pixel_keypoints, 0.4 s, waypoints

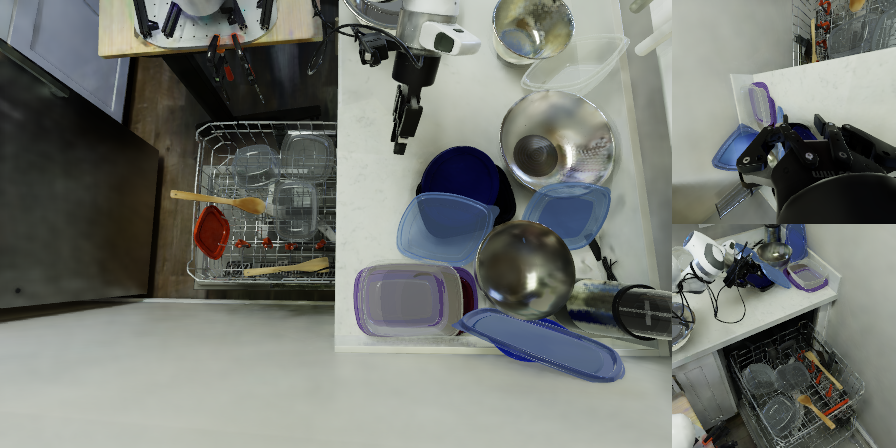R 122 -160 623, -10 78 61, 4 -61 79, 49. Camera 752, 0 -15 -99

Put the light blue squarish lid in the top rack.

R613311522603418499594396512
